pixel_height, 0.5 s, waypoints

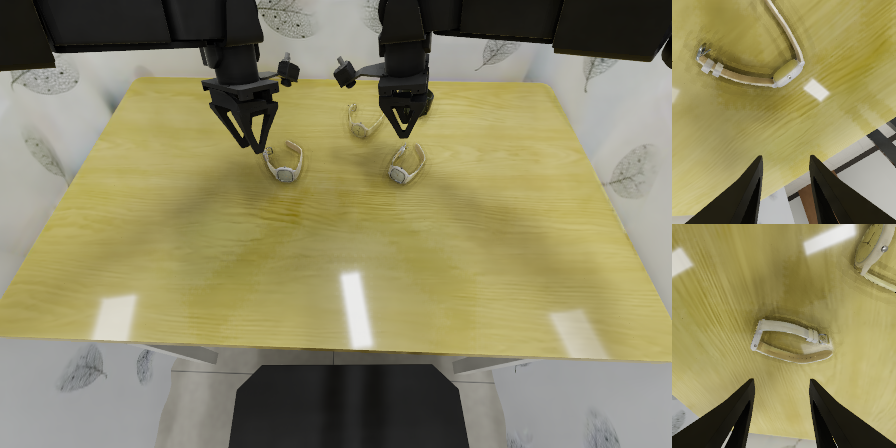R 113 349 398, 17 97 -20, 24 15 96, 42. L -137 341 349, 2 92 -40, 74 -28 -61, 36. Base. Camera 443, -1 86 51, 100 1 0

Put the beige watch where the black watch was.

R405124094500500500501 L251143101500500500501 B525495500
